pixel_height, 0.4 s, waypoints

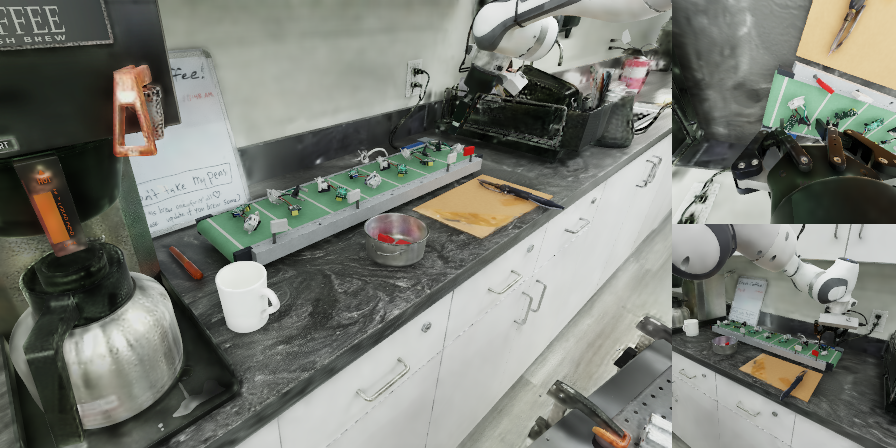R 329 303 1060, -26 95 16, -52 0 -85, 59. Camera 425, 0 49 87, 100 1 0

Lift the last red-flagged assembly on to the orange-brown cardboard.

R457128123501500500499
